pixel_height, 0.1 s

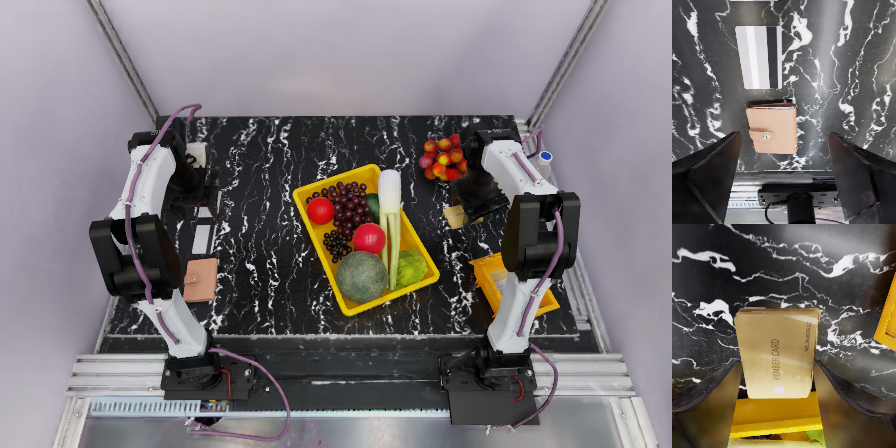R 309 874 541, 24 97 3, 28 -4 -96, 57. L -334 823 514, 1 98 18, 100 -1 1, 71. Camera 963, -1 86 50, 100 1 0

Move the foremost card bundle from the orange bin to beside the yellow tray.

R459213076500506500490 L199212140500500500501
